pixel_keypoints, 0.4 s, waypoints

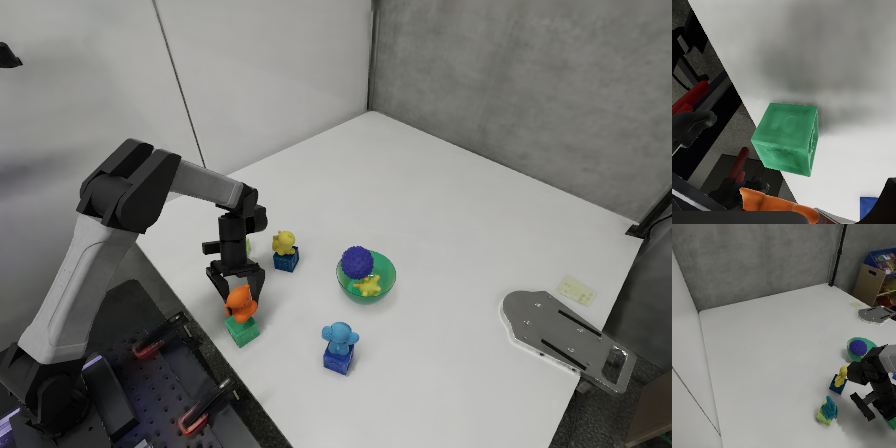R -204 180 729, 0 98 18, 82 -10 56, 53. Camera 741, 1 -73 -69

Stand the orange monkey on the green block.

R391551531389637509417621509
